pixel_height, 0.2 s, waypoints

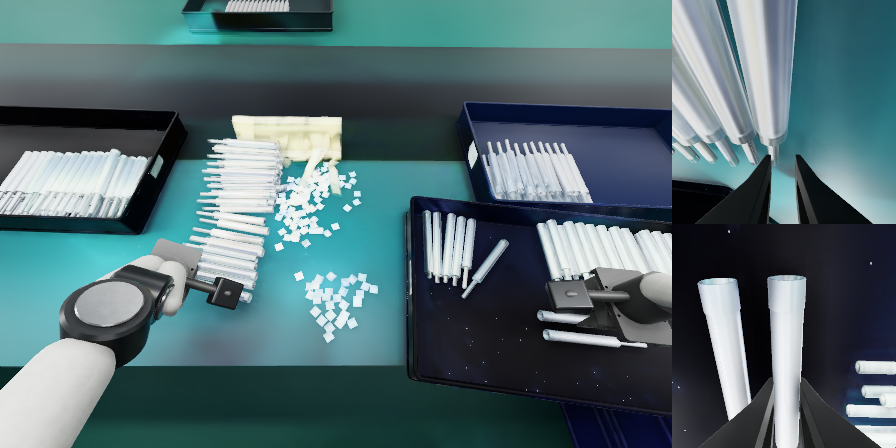R 413 462 103, 1 100 -1, 11 1 99, 15. L -280 467 168, -37 89 26, -24 17 -95, 15. Camera 488, 1 85 52, 100 -1 0

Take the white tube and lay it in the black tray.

R582319023500499501485 L179280016499501499499
